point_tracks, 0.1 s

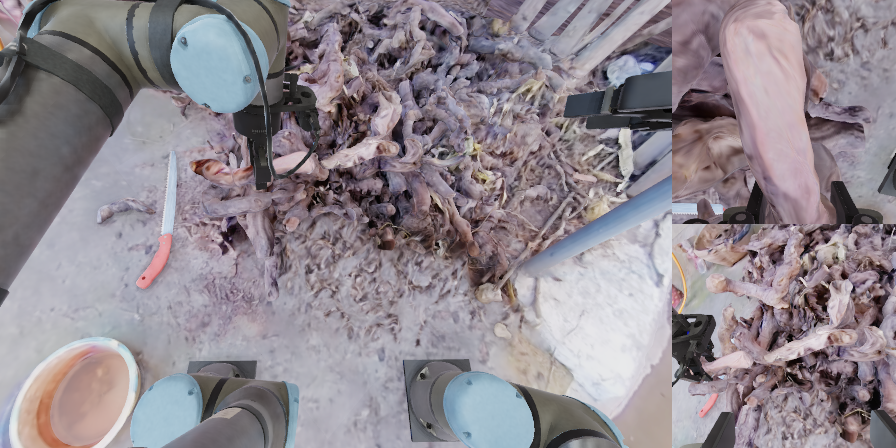R 279 -127 317, -59 -20 78, 80 -7 59, 88. L -153 -96 547, -19 59 79, 30 80 -52, 45. Camera 803, 1 -45 -89
0: (764.6, 97.5, 0.223)
1: (561.8, 105.9, 0.285)
2: (588.3, 121.7, 0.349)
10: (257.3, 123.5, 0.452)
11: (262.1, 188.0, 0.529)
12: (257.2, 165.0, 0.564)

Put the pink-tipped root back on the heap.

0: (764.0, 97.9, 0.223)
1: (561.6, 106.1, 0.285)
2: (588.1, 121.8, 0.349)
10: (258.3, 126.5, 0.458)
11: (261.3, 182.7, 0.545)
12: (259.3, 173.6, 0.559)
